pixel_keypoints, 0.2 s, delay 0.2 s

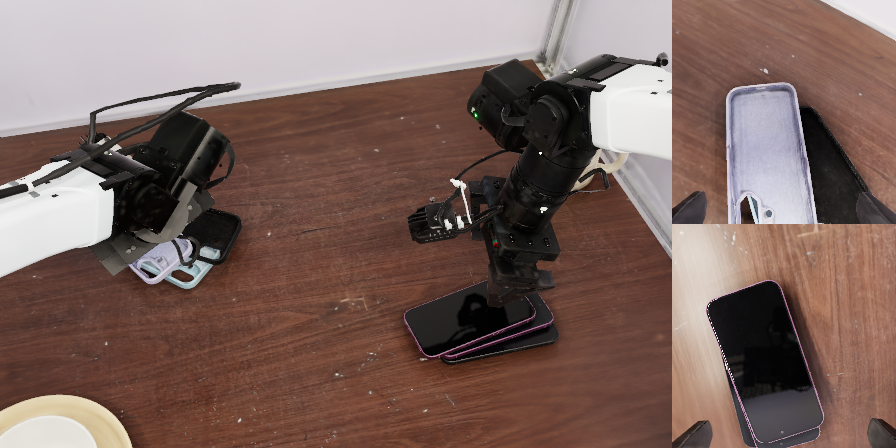R 173 46 751, -21 65 73, -5 -75 66, 93. L -235 -10 809, -35 0 94, 76 -59 28, 93. Camera 705, 0 -64 -76

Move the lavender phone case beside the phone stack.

R659478483667642495616529487 L327482500346451501273540489
